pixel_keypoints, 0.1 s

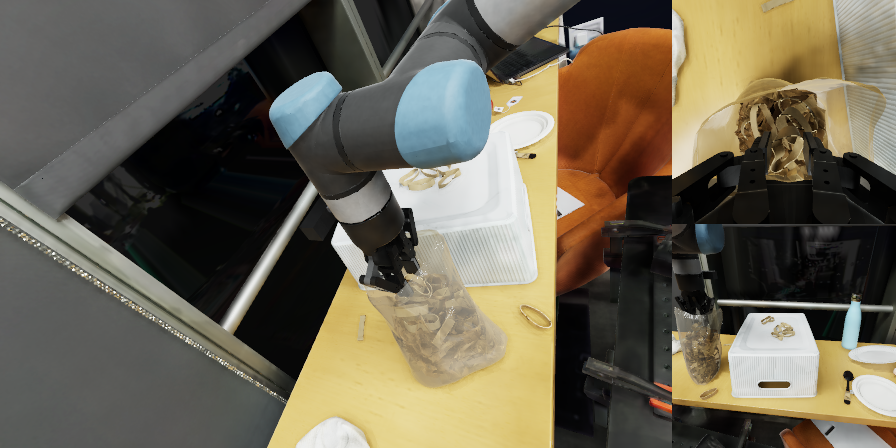R 105 78 483, 47 68 56, 45 -74 50, 28. Camera 583, -48 -67 -57

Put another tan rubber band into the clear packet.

R538496501563605493578554507
